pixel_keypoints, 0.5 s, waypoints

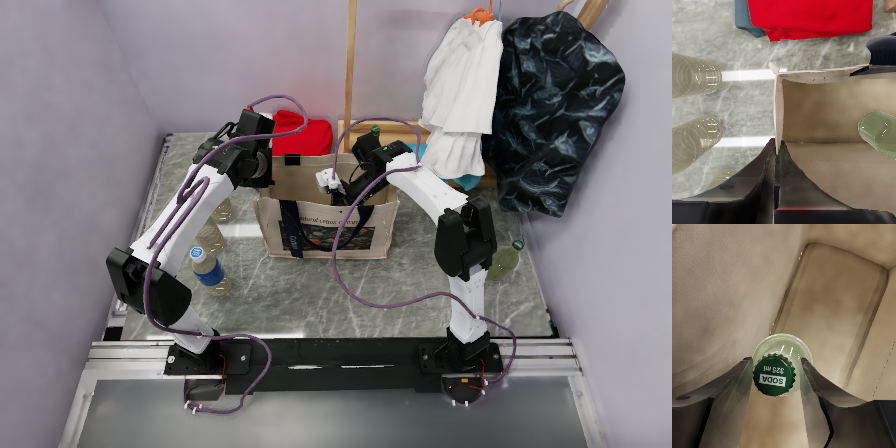R -3 -13 947, -76 55 34, -35 -79 50, 41. L -179 -107 883, -3 -15 99, 100 3 4, 3. Camera 961, 1 -51 -86

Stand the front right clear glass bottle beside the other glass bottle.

R536452493500496506497487485 L415436500429433500422433500
